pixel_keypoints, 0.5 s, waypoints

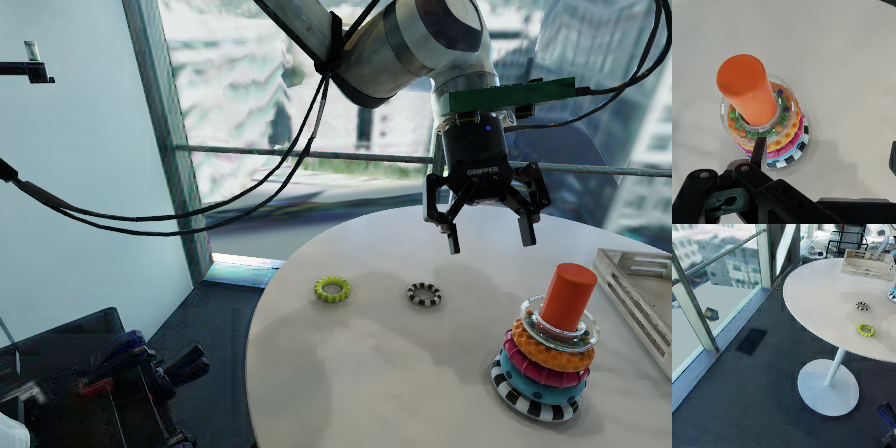R 196 33 446, 10 98 -18, -99 11 3, 88. Camera 426, 0 -88 -47

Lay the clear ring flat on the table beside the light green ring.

R670427511735551517660570467
